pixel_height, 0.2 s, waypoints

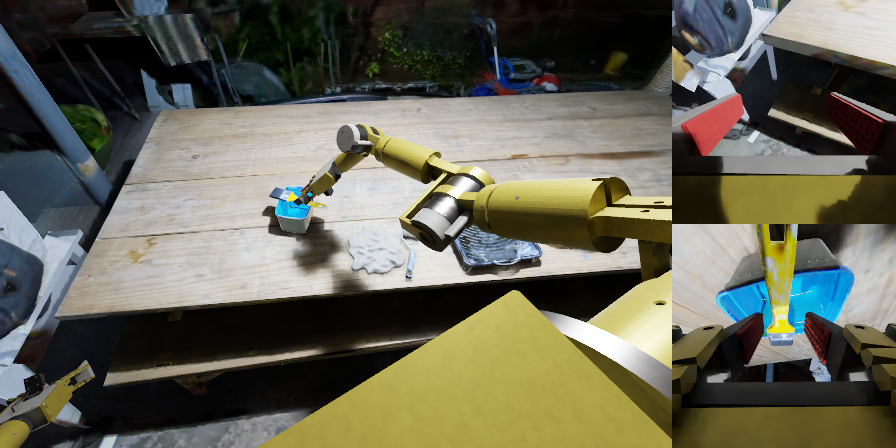R -115 732 744, -59 78 22, -37 -1 -93, 45. L -646 805 222, -37 68 63, 87 3 48, 83. Base. Head -30 48. Camera 858, 0 76 65, 100 0 0

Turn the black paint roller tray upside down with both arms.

R301191148500500500502 B500500500 E501500
